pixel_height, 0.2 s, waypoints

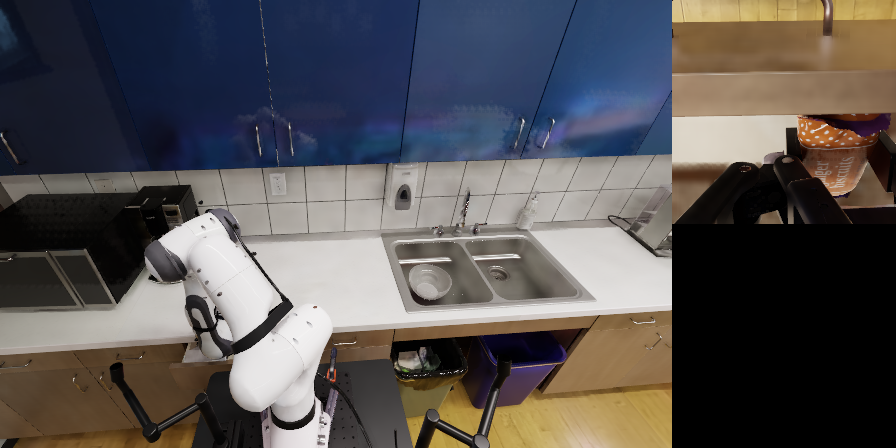R -446 1106 702, -1 100 9, -100 0 -9, 44. Camera 1219, 0 57 82, 100 0 0

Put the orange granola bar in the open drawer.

R223359086501500500460
